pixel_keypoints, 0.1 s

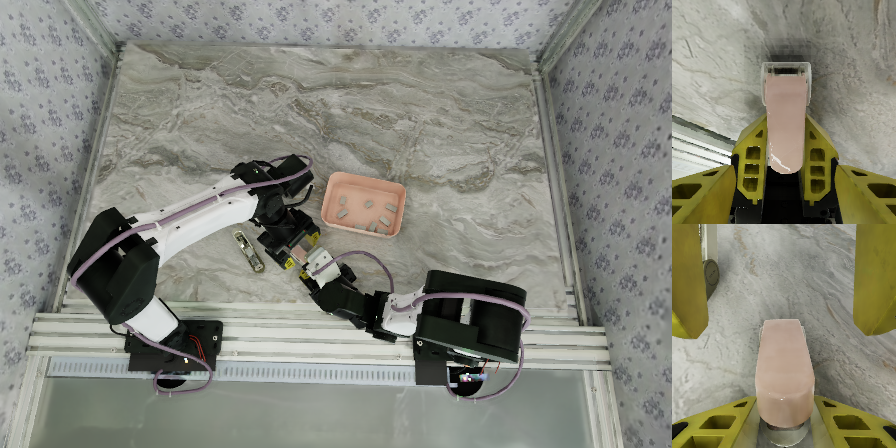R -54 94 906, -59 -44 68, 72 -66 21, 26. L -74 59 862, 32 57 75, 68 -69 23, 52. Camera 909, 0 -31 -95

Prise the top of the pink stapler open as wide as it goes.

R508607499472567501479558495 L440492508478524505452563503
